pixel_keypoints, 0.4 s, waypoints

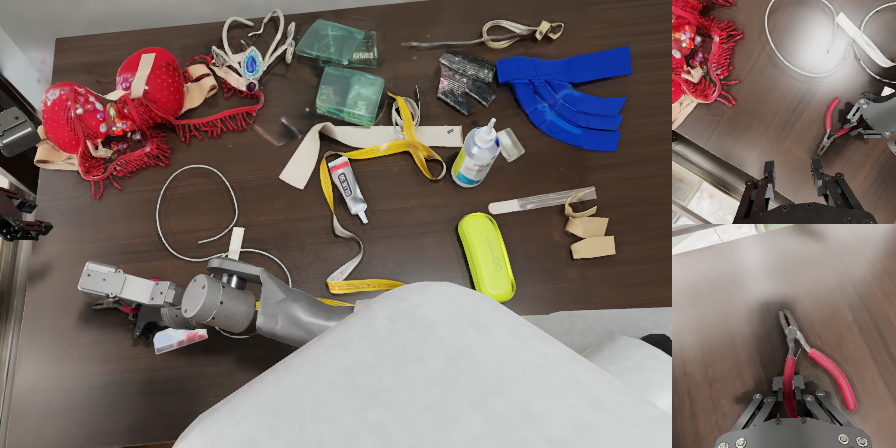R -324 143 868, -68 15 71, 18 -91 37, 9. L -410 -9 728, 25 14 96, 67 69 -28, 35. Camera 874, 0 -37 -93

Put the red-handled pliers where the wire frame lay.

R337627502298653498307610505 L129466500213513499190467501
